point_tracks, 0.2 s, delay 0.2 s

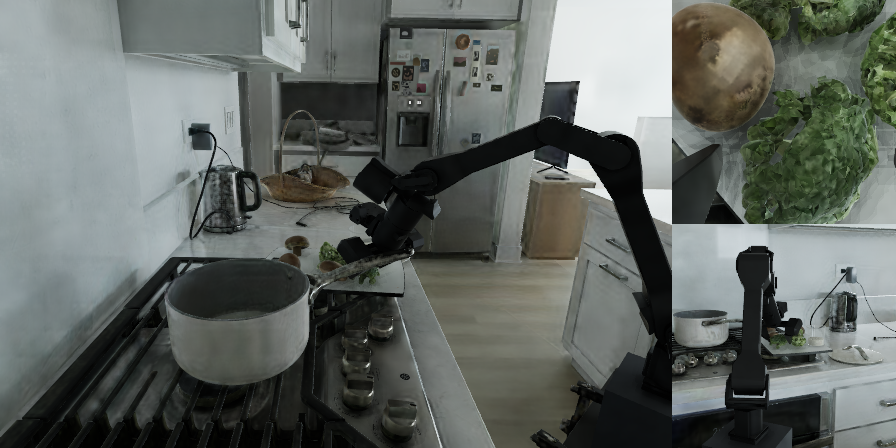R 62 89 853, -37 67 64, 75 -19 64, 79. Camera 420, 2 -95 -30
0: (395.1, 228.4, 0.777)
1: (349.2, 275.3, 0.822)
2: (384.1, 262.7, 0.884)

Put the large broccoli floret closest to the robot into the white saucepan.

0: (395.0, 230.2, 0.778)
1: (352.3, 275.6, 0.829)
2: (381.3, 265.2, 0.880)
